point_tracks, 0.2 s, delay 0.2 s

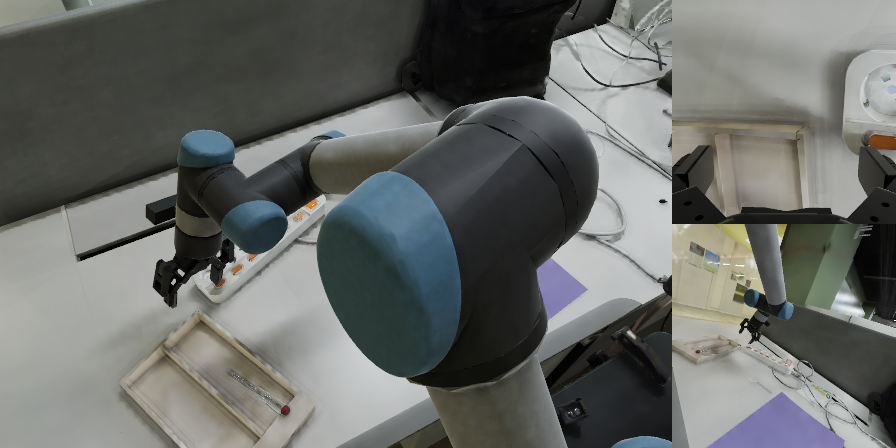R -248 116 878, -23 77 59, 64 -34 69, 85. Camera 853, 0 -61 -80
0: (198.7, 238.7, 0.807)
1: (167.8, 304.0, 0.842)
2: (217.9, 278.0, 0.914)

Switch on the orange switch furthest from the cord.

0: (200.1, 245.6, 0.829)
1: (169.9, 308.9, 0.864)
2: (218.7, 283.1, 0.936)
